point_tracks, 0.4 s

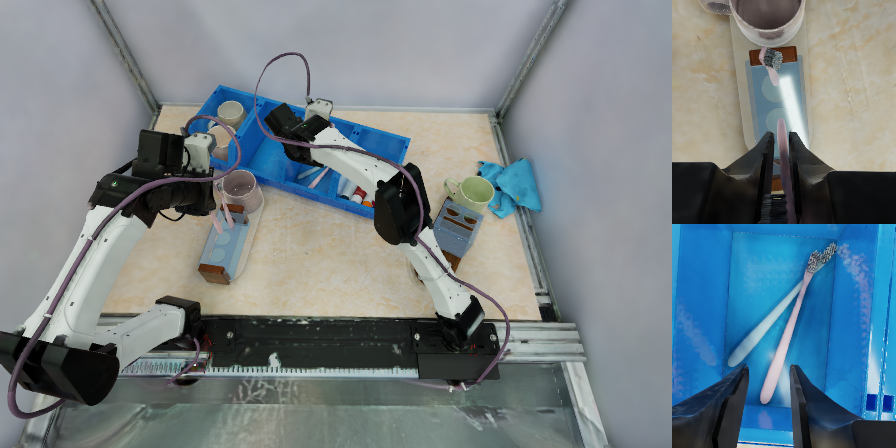R -56 -186 972, 19 -28 94, 96 27 -12, 31. L -274 -46 779, 16 -15 98, 97 20 -12, 10. Camera 874, 2 -49 -87
0: (303.0, 160.4, 0.860)
1: (306.5, 152.9, 0.975)
2: (324.3, 157.5, 0.969)
10: (176.8, 209.0, 0.662)
11: (215.9, 204.0, 0.777)
12: (202.9, 201.3, 0.781)

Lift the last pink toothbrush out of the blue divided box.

0: (305.4, 158.7, 0.852)
1: (310.2, 151.3, 0.968)
2: (328.3, 156.2, 0.960)
10: (177.7, 207.6, 0.663)
11: (213.6, 202.4, 0.779)
12: (205.0, 200.6, 0.782)
